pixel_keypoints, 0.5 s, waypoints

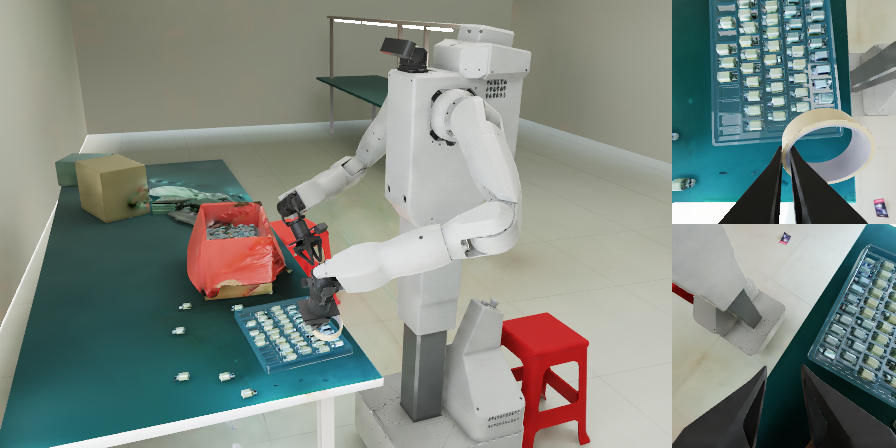R -70 125 2067, 45 89 -4, -61 27 -75, 41. L -60 284 1673, -15 69 71, 94 -13 32, 9. Camera 951, 0 -94 -34

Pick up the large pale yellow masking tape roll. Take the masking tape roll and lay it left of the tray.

R470499529472539555466551547 L473632485476690458470692460
